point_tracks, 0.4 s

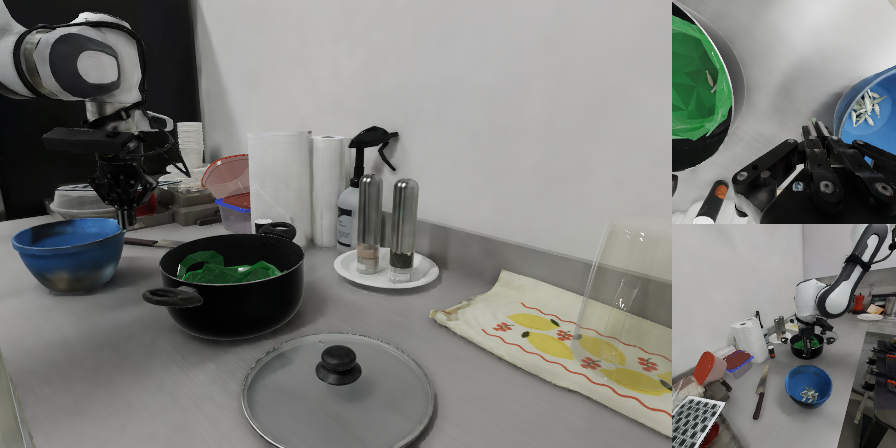R -387 -3 769, -5 95 30, -99 -9 12, 6. Camera 368, 2 -96 -29
0: (120.8, 157.4, 0.733)
1: (134.0, 222.8, 0.767)
2: (121.0, 221.5, 0.770)

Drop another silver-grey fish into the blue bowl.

0: (85.5, 154.5, 0.752)
1: (100.4, 218.3, 0.786)
2: (90.3, 217.9, 0.788)
